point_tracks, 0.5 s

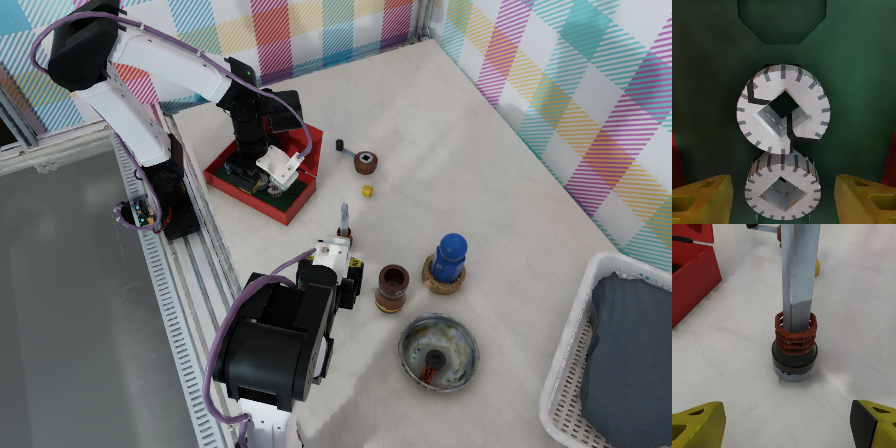R -3 67 937, 18 -54 82, 98 16 -12, 59. L -159 -96 1066, 1 55 83, -52 71 -47, 48. Camera 865, 0 -56 -83
0: (320.6, 304.2, 0.839)
1: (313.2, 256.8, 0.942)
2: (355.5, 264.1, 0.933)
10: (251.3, 138.7, 0.966)
11: (250.1, 189.4, 1.050)
12: (269.3, 167.6, 1.082)

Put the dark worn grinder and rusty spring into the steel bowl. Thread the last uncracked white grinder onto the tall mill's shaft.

0: (322.0, 301.4, 0.844)
1: (316.1, 254.0, 0.946)
2: (357.7, 262.3, 0.937)
10: (251.3, 138.7, 0.966)
11: (250.1, 189.4, 1.050)
12: (269.4, 167.6, 1.082)
